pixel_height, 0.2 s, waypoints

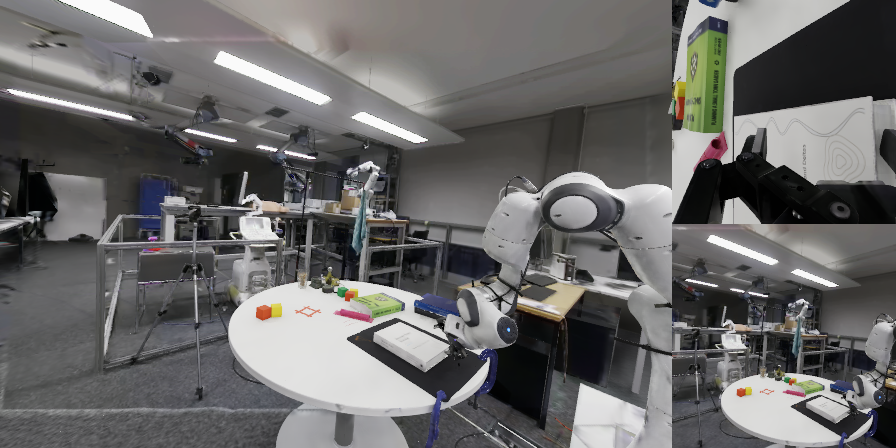R 451 488 948, -14 55 83, 37 80 -47, 88. Camera 548, 1 7 100, 100 -8 0

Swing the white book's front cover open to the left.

R438333084500497501500
